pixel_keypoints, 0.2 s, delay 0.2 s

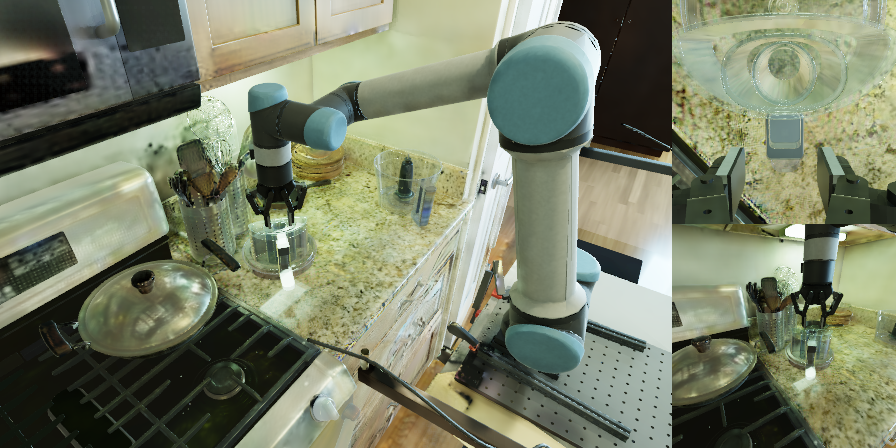R -130 -11 979, 0 81 59, 97 -14 19, 39. Camera 755, 0 -81 -59

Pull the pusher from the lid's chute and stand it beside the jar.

R441450531432518527459511529
